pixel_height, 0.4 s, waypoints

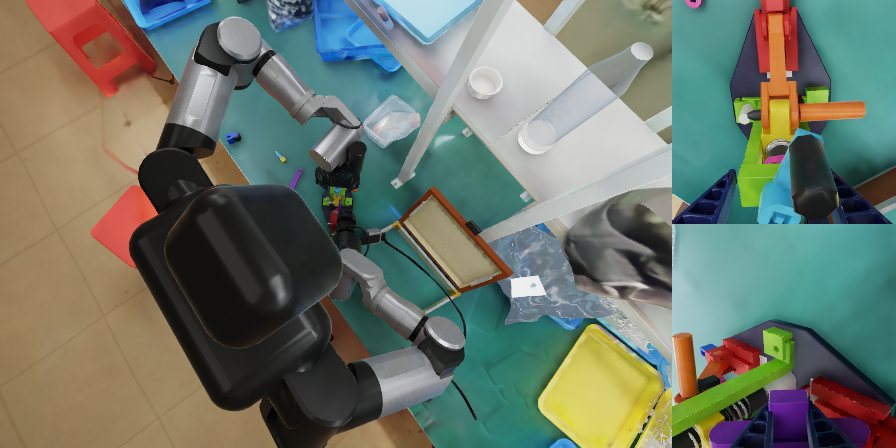R 25 978 256, 9 70 71, -5 71 -70, 22. L 2 907 320, 0 100 1, 99 0 -12, 56. Camera 1044, 0 97 23, 100 0 0

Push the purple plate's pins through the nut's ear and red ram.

R345216066500500500478 L337186167500500500501
